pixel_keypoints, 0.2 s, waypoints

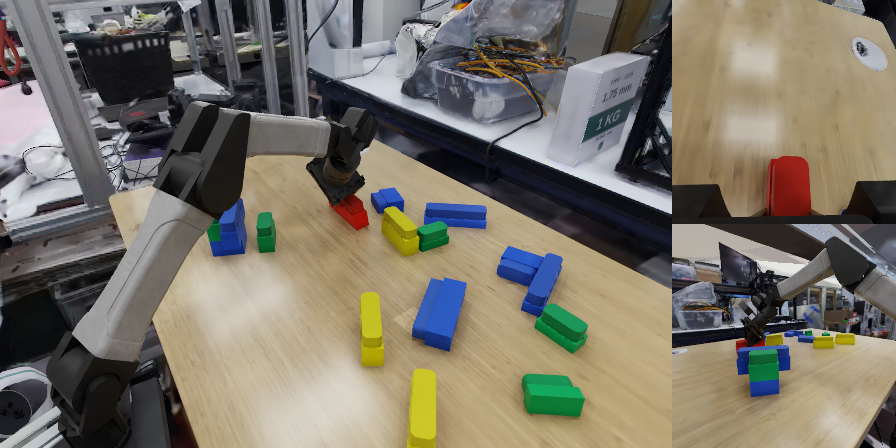R 14 -54 937, -15 15 98, 81 -56 20, 29. Camera 514, -5 -83 -55

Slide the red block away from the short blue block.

R492428459490455470499448461
